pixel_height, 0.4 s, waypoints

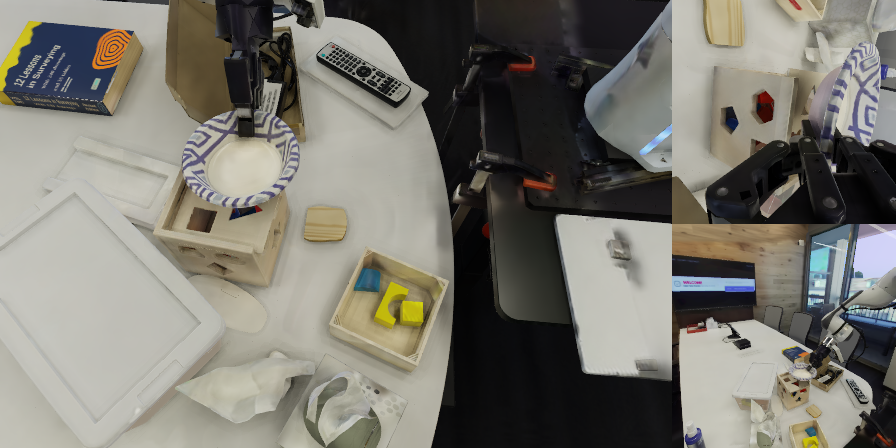R -125 491 392, -1 62 -78, -2 -78 -62, 15. Camera 679, -1 90 45, 100 1 0

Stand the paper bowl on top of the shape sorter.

R231140184501507500501
